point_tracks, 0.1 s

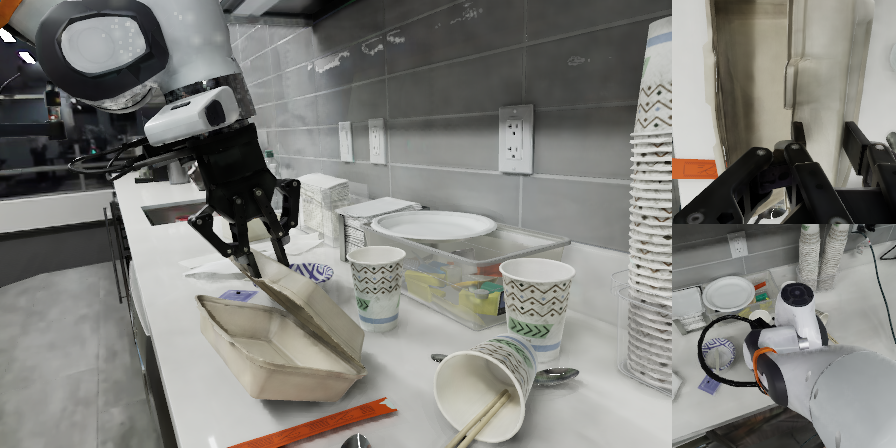R -83 49 542, 27 92 29, 82 -38 43, 34. Camera 307, -7 -97 -21
0: (235.1, 170.9, 0.506)
1: (248.0, 273.8, 0.530)
2: (287.4, 255.2, 0.553)

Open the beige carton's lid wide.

0: (262.8, 143.1, 0.515)
1: (261.8, 245.6, 0.531)
2: (285.7, 241.2, 0.544)
